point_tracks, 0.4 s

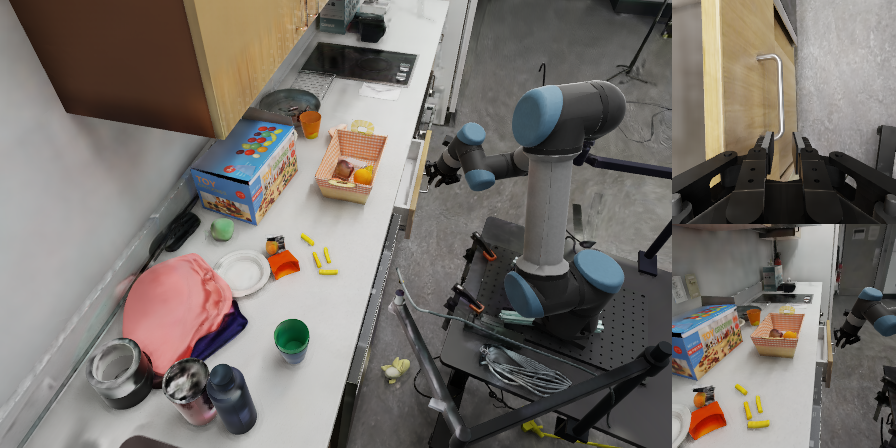R 349 -150 1566, -19 40 90, 91 41 1, 18. Camera 1188, 0 -68 -73
0: (449.0, 163.8, 1.459)
1: (430.0, 179.4, 1.566)
2: (439.8, 183.8, 1.566)

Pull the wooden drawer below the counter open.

0: (445.5, 153.7, 1.398)
1: (433.4, 175.3, 1.504)
2: (444.6, 177.7, 1.498)
